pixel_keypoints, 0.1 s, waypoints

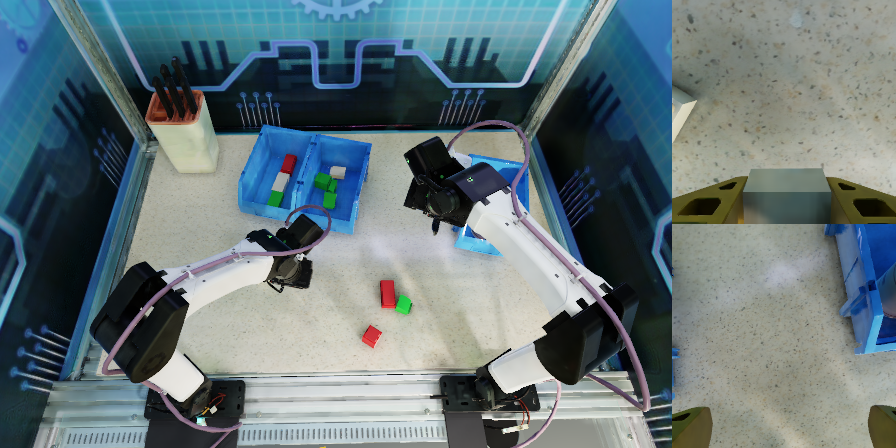R 206 -43 825, 15 -2 99, 94 33 -13, 72. L -97 120 928, 5 26 96, 98 16 -9, 31. Camera 918, 1 -51 -86

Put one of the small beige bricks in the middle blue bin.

R611471497580465498627487497 L452559491465574494457571491
